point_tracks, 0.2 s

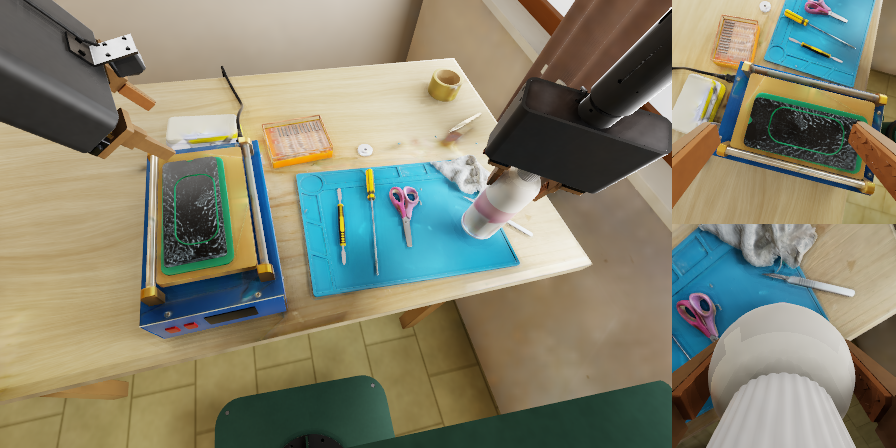R 256 -55 454, -2 37 93, 92 36 -13, 57. L -193 -105 333, 38 24 89, 47 78 -41, 72. Base. Head -11 60. Camera 489, 8 -50 -86
0: (576.6, 131.2, 0.343)
1: (489.2, 175.6, 0.459)
2: (543.3, 194.7, 0.450)
10: (-2.3, 34.2, 0.225)
11: (161.2, 153.7, 0.314)
12: (140.4, 96.2, 0.352)
base: (0.000, 0.000, 0.000)
head: (-0.194, 1.049)

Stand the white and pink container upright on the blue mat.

0: (565.6, 143.1, 0.358)
1: (498.0, 188.3, 0.472)
2: (522.6, 196.9, 0.467)
10: (-2.2, 34.2, 0.226)
11: (161.2, 153.8, 0.314)
12: (140.5, 96.1, 0.352)
head: (-0.193, 1.048)
